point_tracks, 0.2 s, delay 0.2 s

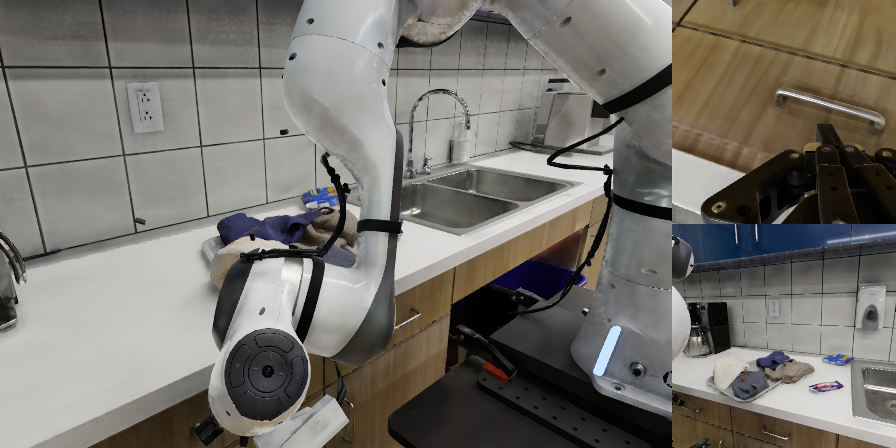R -148 270 656, -28 43 86, -70 53 -49, 0. Camera 397, 0 -95 -32
0: (243.1, 399.7, 0.553)
1: (240.8, 402.5, 0.661)
2: (229.5, 412.7, 0.651)

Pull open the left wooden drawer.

0: (231.8, 396.3, 0.584)
1: (231.4, 399.7, 0.692)
2: (220.6, 409.2, 0.682)
